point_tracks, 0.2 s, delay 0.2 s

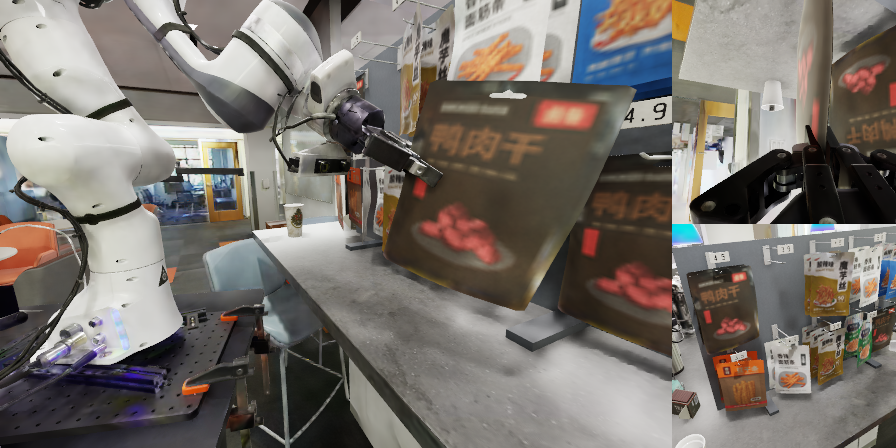R 130 -65 367, 69 62 -37, 58 -17 80, 8. Camera 291, -3 -98 -19
0: (367.1, 132.4, 0.411)
1: (429.2, 176.5, 0.356)
2: (435.3, 175.9, 0.378)

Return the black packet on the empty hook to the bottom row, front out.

0: (404.8, 158.6, 0.392)
1: (481.4, 203.0, 0.330)
2: (485.1, 200.7, 0.352)
